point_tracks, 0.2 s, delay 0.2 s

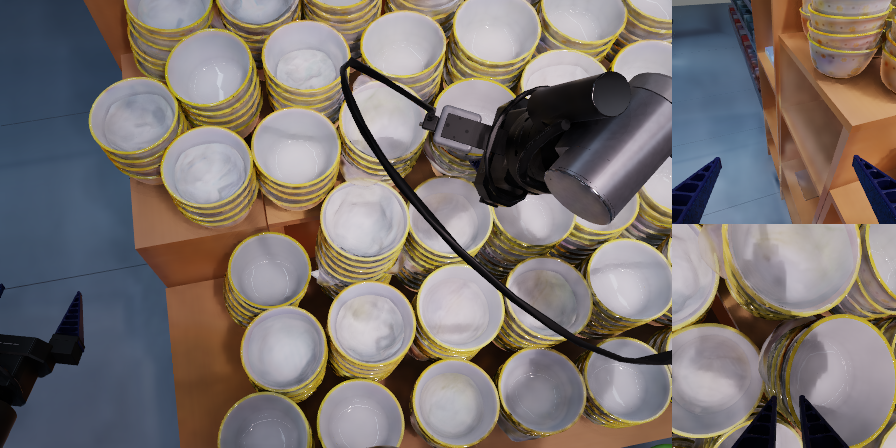R 178 -90 793, -28 -9 95, 29 -96 0, 19. L -389 92 816, 11 -76 65, 99 9 -6, 103. Camera 1023, 0 -39 -92
0: (531.5, 151.7, 0.679)
1: (472.0, 168.1, 0.793)
2: (481.0, 138.8, 0.793)
10: (-4.1, 378.5, 0.738)
11: (83.8, 299.0, 0.812)
12: (-7.6, 289.8, 0.819)

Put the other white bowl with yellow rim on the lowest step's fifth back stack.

0: (481.5, 203.1, 0.655)
1: (425.4, 213.7, 0.769)
2: (436.2, 183.2, 0.770)
